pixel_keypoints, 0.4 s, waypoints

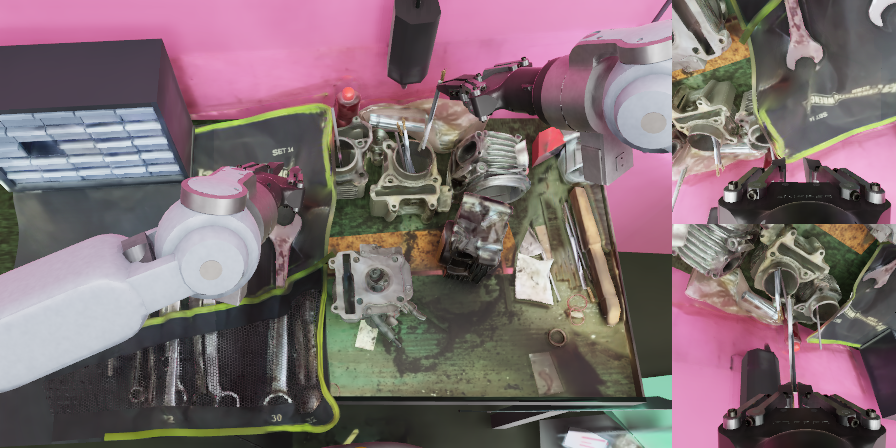R 139 -176 751, -49 -23 84, -80 51 -32, 6. L -65 -77 810, 18 -33 93, -97 -24 10, 20. Camera 918, 0 -39 -92

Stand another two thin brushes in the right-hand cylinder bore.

R647323598592317585582330589 L428454500437412501469423500
